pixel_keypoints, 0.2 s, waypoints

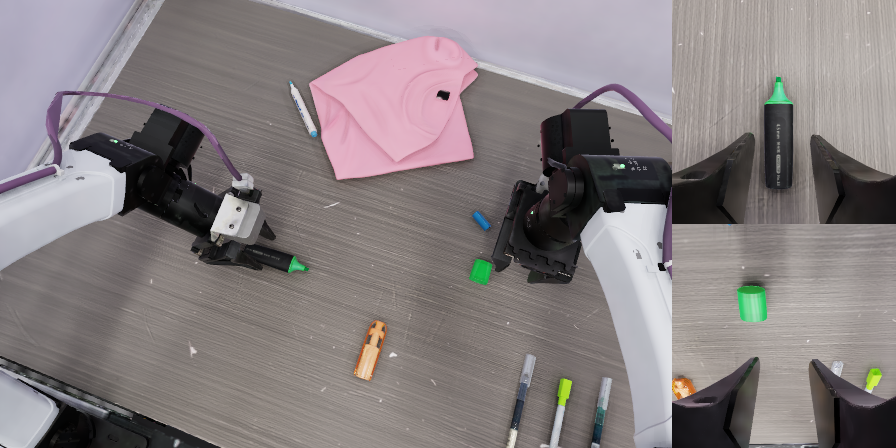R 237 55 674, 6 21 97, 94 32 -13, 39. L -102 35 715, 81 43 40, -32 89 -31, 42. Camera 740, -1 -34 -94

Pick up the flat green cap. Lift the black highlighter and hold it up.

R696528514642552508689577508 L347480500418570499436506501
